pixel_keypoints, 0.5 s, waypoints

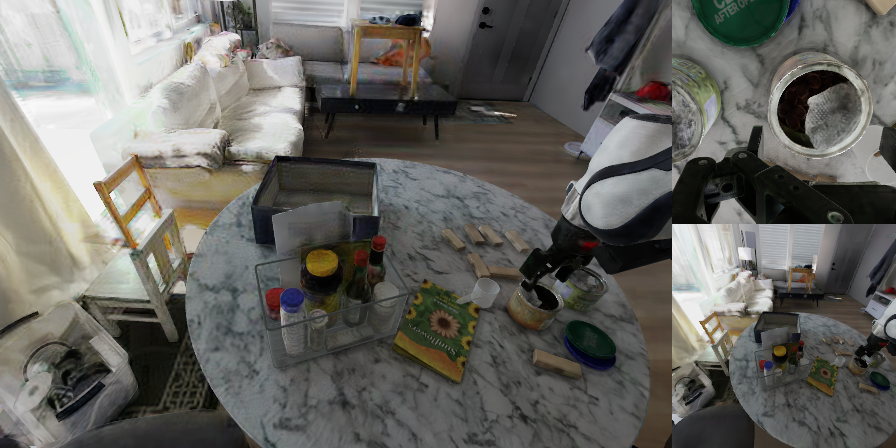R 416 122 656, -6 78 62, -95 16 -29, 87. Camera 566, 5 -78 -62

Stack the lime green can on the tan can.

R786505484772568485729584483
